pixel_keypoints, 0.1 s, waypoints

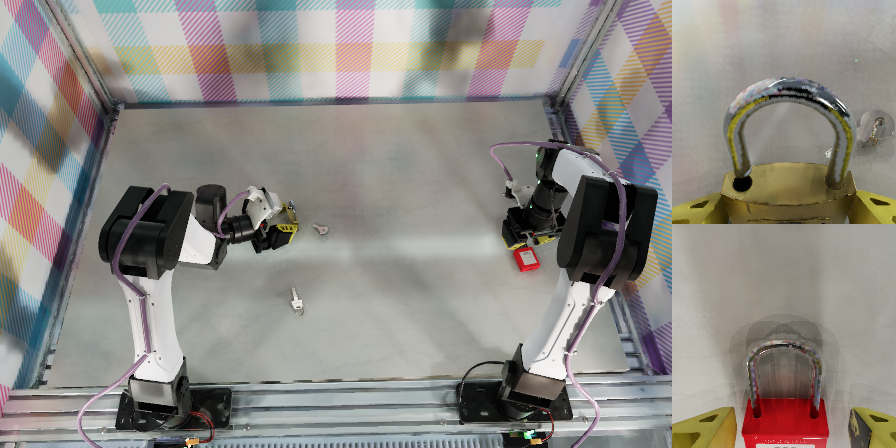R 402 39 1048, 0 61 79, 98 -16 12, 46. L -105 -12 1077, 85 -20 49, 44 78 -44, 47. Camera 948, 0 -51 -86

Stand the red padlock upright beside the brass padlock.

R701473513671529513697522512 L401510502455499511450488493
